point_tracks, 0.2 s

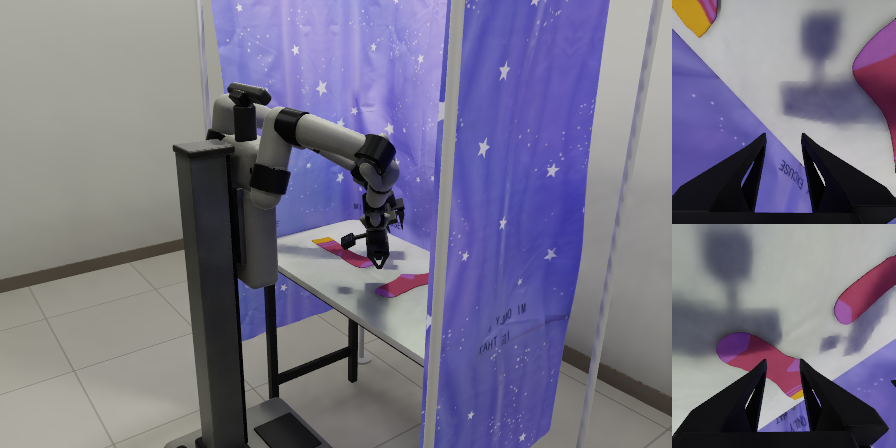R 134 117 1845, 11 80 58, 0 -59 81, 41. L 207 13 2056, 30 84 45, -95 26 15, 42. Camera 823, 0 -94 -34
0: (376.2, 230.9, 1.774)
1: (379.4, 267.9, 1.820)
2: (378.3, 255.4, 1.869)
10: (386.4, 198.1, 2.002)
11: (386.8, 230.1, 2.061)
12: (404.0, 225.5, 2.052)

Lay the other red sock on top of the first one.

0: (375.2, 234.6, 1.763)
1: (378.8, 271.9, 1.808)
2: (379.7, 259.0, 1.857)
10: (394.6, 201.8, 1.988)
11: (396.5, 233.6, 2.048)
12: (414.0, 229.1, 2.031)
